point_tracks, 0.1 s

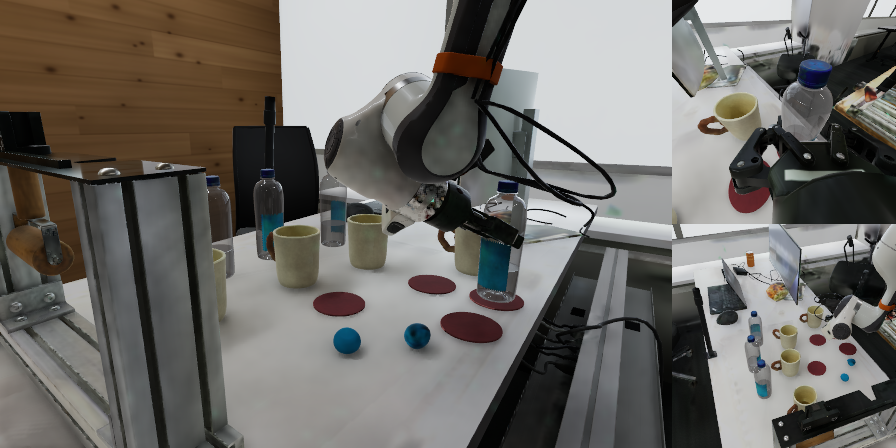R 283 22 656, 84 37 39, 33 23 -92, 66. Camera 303, 0 -97 -25
0: (451.4, 209.7, 0.609)
1: (485.4, 230.4, 0.696)
2: (522.2, 243.8, 0.617)

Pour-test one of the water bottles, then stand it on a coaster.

0: (447.9, 206.9, 0.605)
1: (478.4, 226.5, 0.702)
2: (524.6, 243.1, 0.603)
